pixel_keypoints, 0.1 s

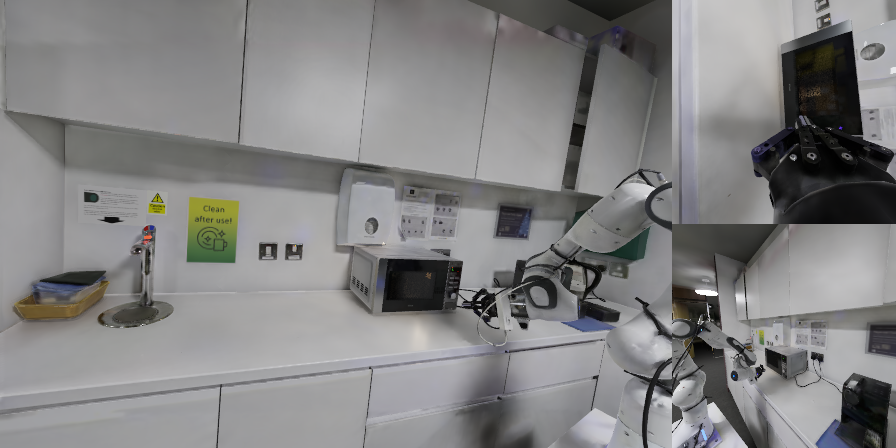R 512 318 1065, -67 19 72, 2 -96 28, 1. Camera 480, 10 -99 -9

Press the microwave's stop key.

R657616562627610568627607563
